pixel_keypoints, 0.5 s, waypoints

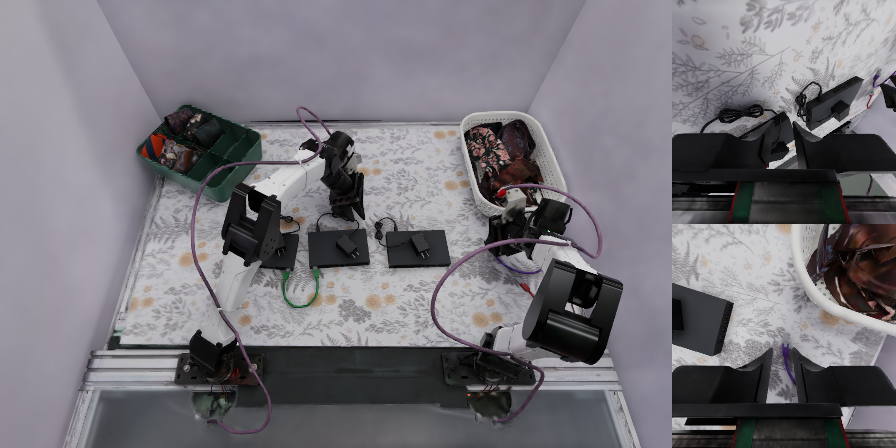R 406 42 1021, -23 -19 95, 94 -29 17, 30. L 57 -25 1068, 50 44 74, 86 -13 -50, 30. Camera 950, -2 -52 -85

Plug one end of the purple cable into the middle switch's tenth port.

R687549519646535517665526518 L499460513524491520518492505
